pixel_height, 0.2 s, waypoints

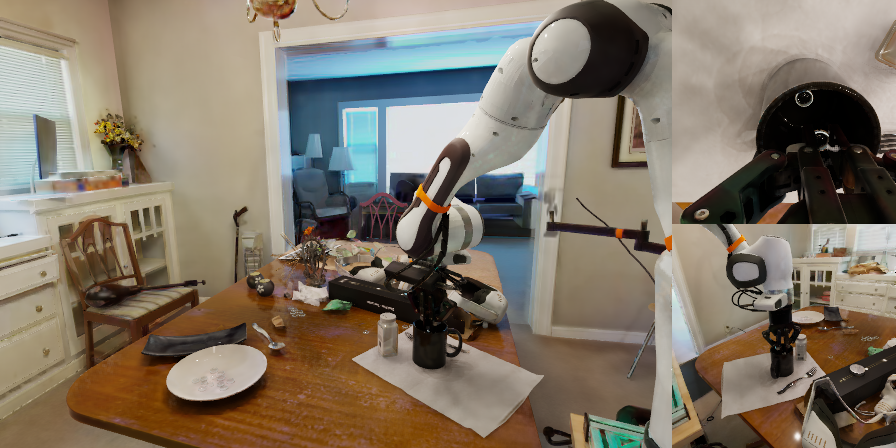R 226 430 850, 2 100 1, -64 0 77, 15. Camera 519, 0 19 98, 100 1 0

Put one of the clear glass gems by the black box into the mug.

R430333077499497501486
